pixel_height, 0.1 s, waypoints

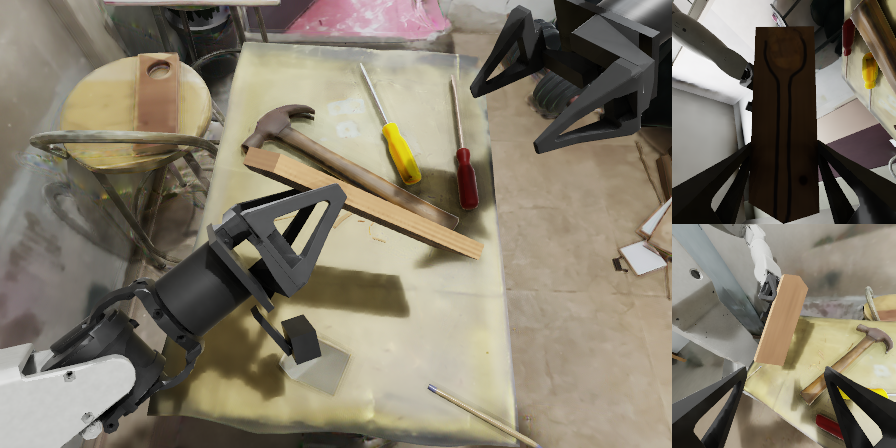R 155 281 249, -79 43 -45, -34 31 89, 89. L -14 310 177, 76 -11 64, -32 79 52, 73. Camera 513, 0 90 44, 100 0 0

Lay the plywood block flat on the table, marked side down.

R520111242490511504501 L320190213519506500459
